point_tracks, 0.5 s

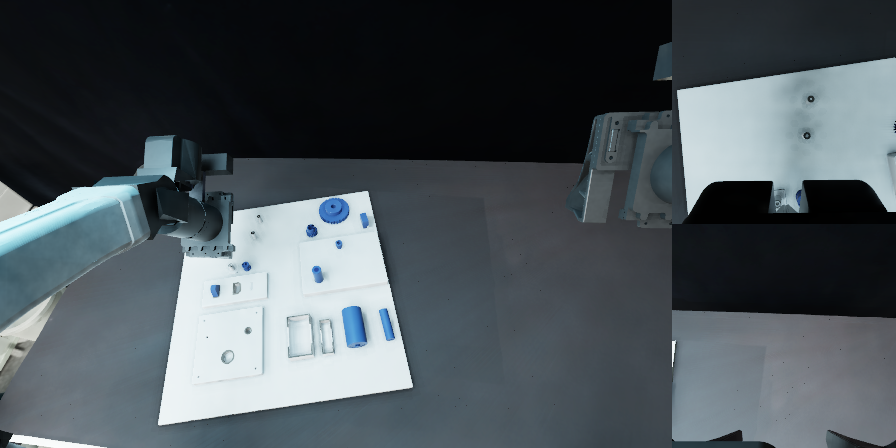R 309 -22 380, 12 -24 96, 99 1 -12, 73. L -191 55 594, 9 14 99, 100 -3 -9, 0. Camera 561, -9 -56 -82
0: (709.7, 231.9, 0.264)
1: (564.7, 204.2, 0.385)
2: (654.8, 204.8, 0.374)
10: (193.5, 250.8, 0.476)
11: (233.6, 254.9, 0.593)
12: (222.6, 255.1, 0.595)

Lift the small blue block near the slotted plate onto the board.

0: (709.7, 231.7, 0.264)
1: (564.6, 204.3, 0.386)
2: (654.7, 204.9, 0.374)
10: (201.2, 253.4, 0.469)
11: (245.1, 257.1, 0.586)
12: (221.5, 258.8, 0.588)
